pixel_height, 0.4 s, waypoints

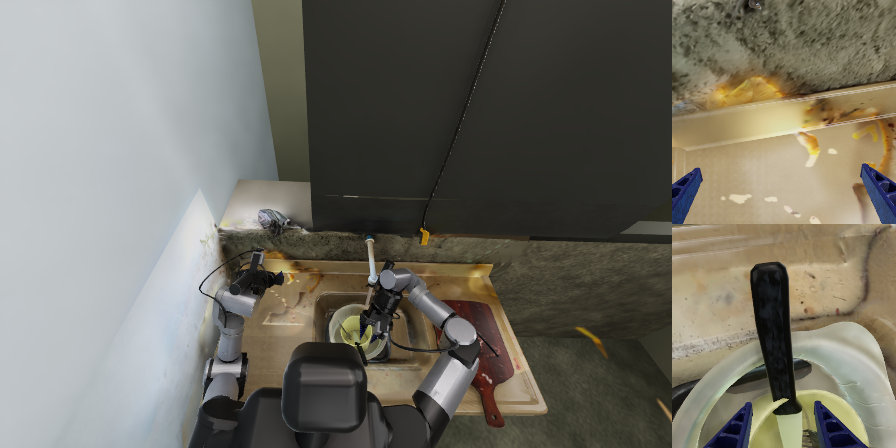R 151 1027 361, -32 80 -51, -94 -22 25, 41. L -243 913 587, 12 57 81, 99 2 -15, 103. Camera 1138, 2 73 68, 100 -3 0

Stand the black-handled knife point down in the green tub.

R393338152498522508501
